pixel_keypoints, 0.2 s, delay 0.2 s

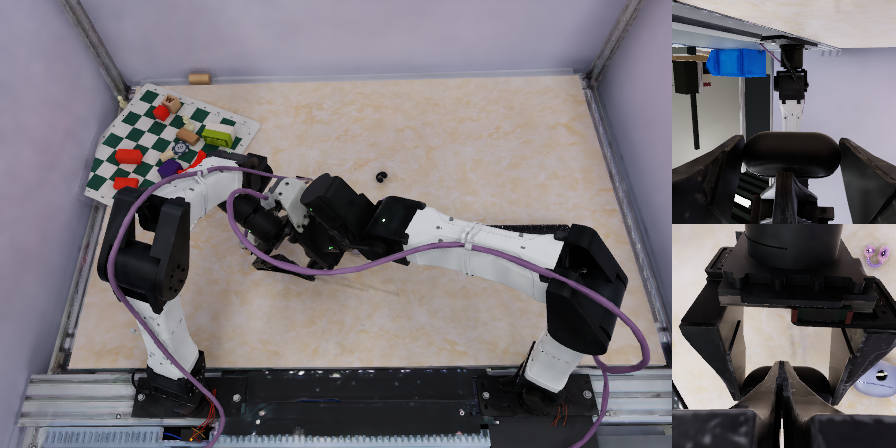R -47 48 895, -59 9 80, 46 -78 43, 0. L -34 64 919, 71 64 30, 50 -76 41, 69. Camera 960, -4 -47 -88

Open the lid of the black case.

R523535490480549493485536493 L430488501487535491474566509
